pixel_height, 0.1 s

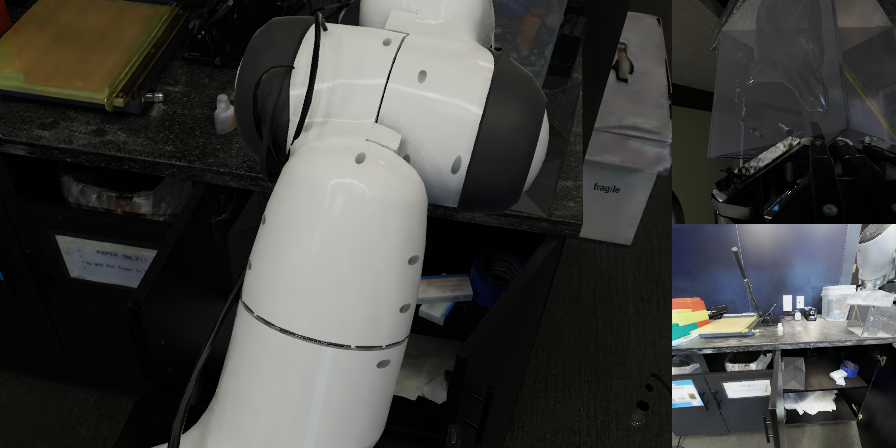R 259 703 940, 69 64 34, -44 -1 90, 3. Camera 1228, 0 71 71, 100 0 0

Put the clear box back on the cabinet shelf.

R510108533500500500497
